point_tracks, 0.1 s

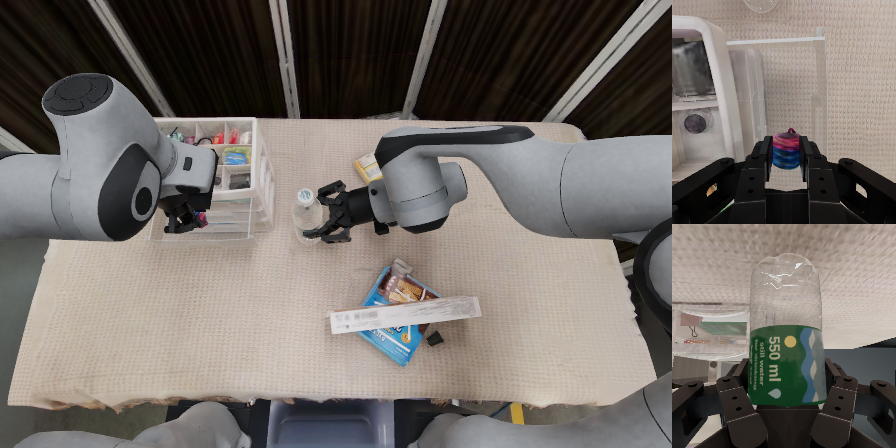R -59 -10 803, -90 22 36, 8 93 -37, 58. L -263 -19 680, 1 36 93, -3 93 -36, 22. Camera 841, 0 -37 -93
0: (359.6, 206.5, 0.760)
1: (308.6, 203.7, 0.818)
2: (310.5, 236.0, 0.789)
10: (167.8, 184.6, 0.568)
11: (194.4, 224.5, 0.672)
12: (198.3, 203.7, 0.688)

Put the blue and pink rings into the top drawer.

0: (359.9, 207.7, 0.759)
1: (309.4, 213.0, 0.810)
2: (310.4, 228.9, 0.796)
10: (170.9, 187.1, 0.588)
11: (196.1, 223.8, 0.693)
12: (198.9, 208.4, 0.705)
